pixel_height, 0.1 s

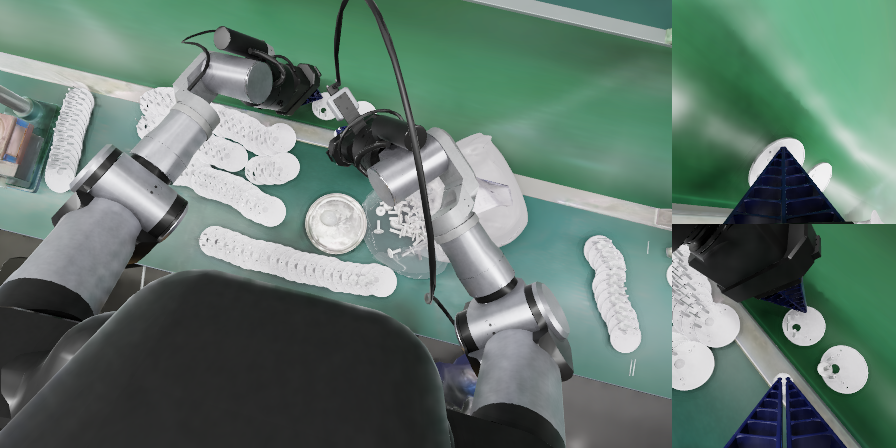R 11 778 301, -41 74 52, 79 0 61, 5. L -36 849 410, 46 83 32, 68 -56 46, 0. Camera 859, 0 99 14, 100 0 0

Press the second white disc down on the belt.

R336123077500500500495 L319096009500500500500
